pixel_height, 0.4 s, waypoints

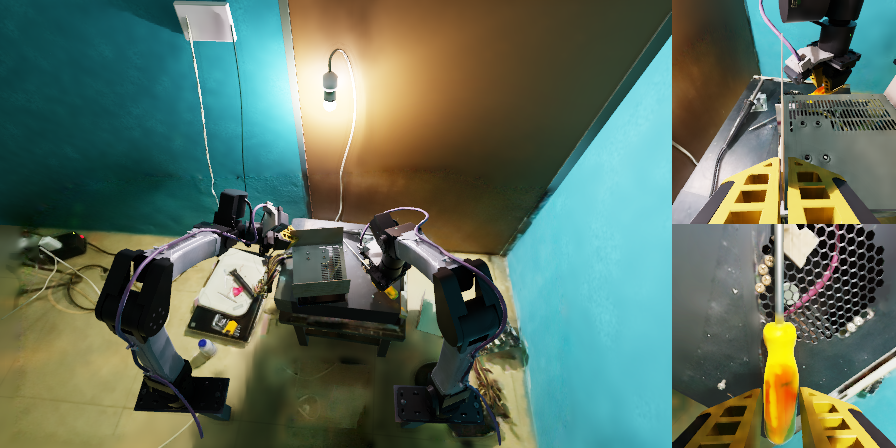R 160 927 427, -1 100 2, 78 0 62, 21. L -90 813 496, 93 35 10, 10 1 -99, 1. Camera 961, 2 83 55, 100 -2 0

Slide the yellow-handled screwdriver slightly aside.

R387281026496501499497 L294242132497499501499
